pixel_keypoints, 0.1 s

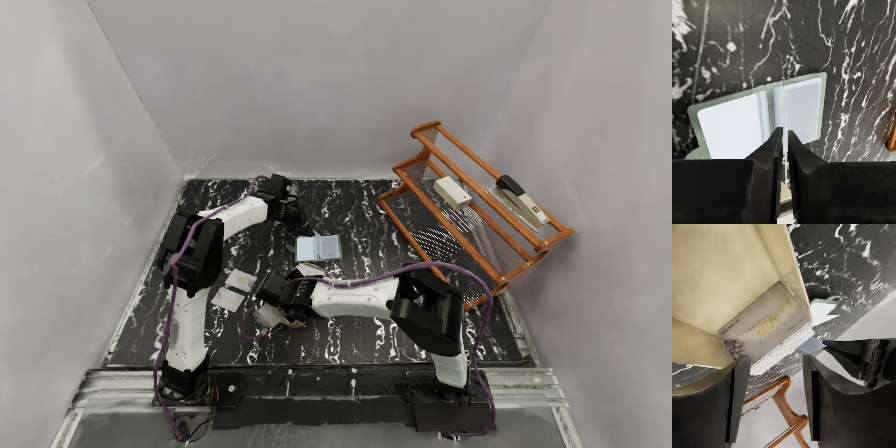R -98 168 802, -23 7 97, -62 -78 -9, 46. L -84 26 934, 49 21 84, 82 -44 -37, 2. Camera 812, 1 -62 -79

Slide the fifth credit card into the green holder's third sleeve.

R471598500472599500460576501 L441499511470513498467516495
